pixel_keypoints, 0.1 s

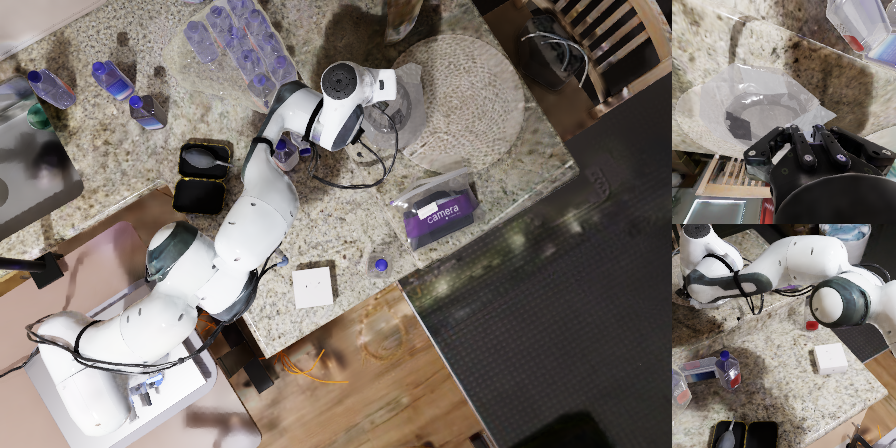R 86 -324 1408, 24 -16 96, -73 -68 7, 22. Camera 1570, 0 -11 -99

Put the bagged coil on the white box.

R523306501535315501529307500
